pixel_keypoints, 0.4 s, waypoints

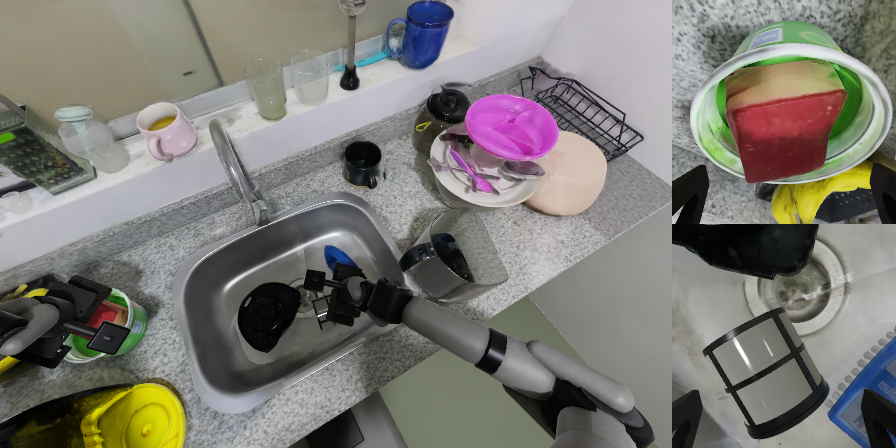R -6 184 690, -42 36 83, 16 -87 46, 89. L -471 181 511, -29 37 88, -31 83 -46, 89. Camera 833, -1 -46 -89

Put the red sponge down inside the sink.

R530583548515642529500578527 L207637500
